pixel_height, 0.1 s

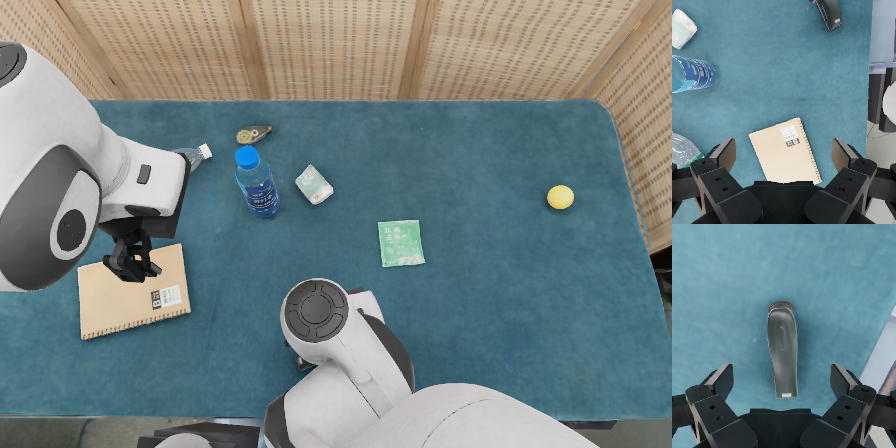R -22 789 91, 0 100 0, 32 0 -95, 85. L -243 563 208, 2 100 -1, -8 -1 -100, 85. Camera 879, 0 93 38, 100 0 0

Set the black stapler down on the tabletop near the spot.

R326347082500498500482
